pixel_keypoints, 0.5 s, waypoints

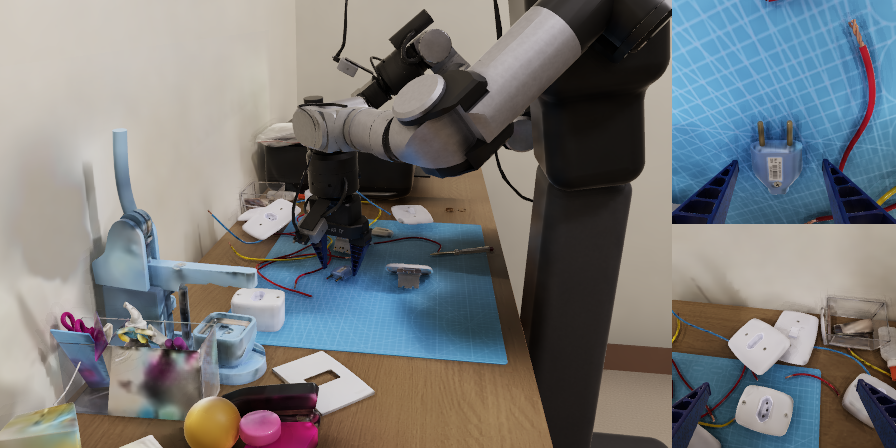R -13 -202 1381, -80 56 20, 0 -32 95, 103. L 6 81 1168, 3 92 38, -86 -17 48, 62. Camera 481, 0 -94 -33

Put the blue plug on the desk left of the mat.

L502477501495564492513571509
